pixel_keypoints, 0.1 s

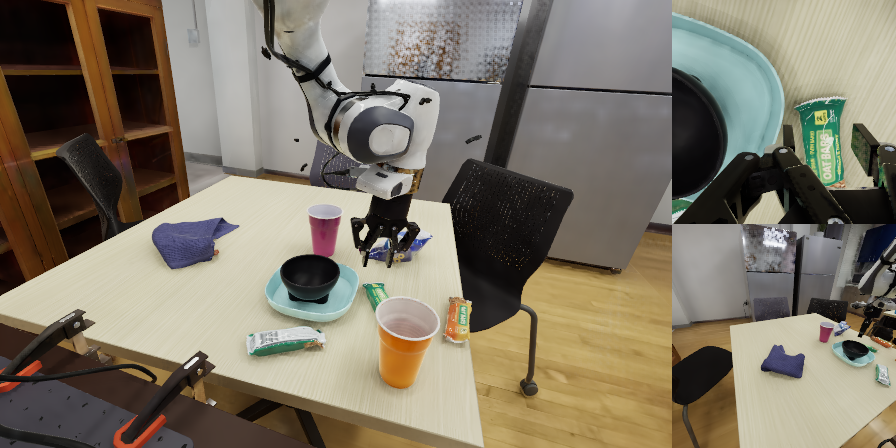R 85 78 684, -14 88 46, 98 7 16, 48. Camera 440, 4 -90 -43

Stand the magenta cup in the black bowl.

R547447528520520528543527519
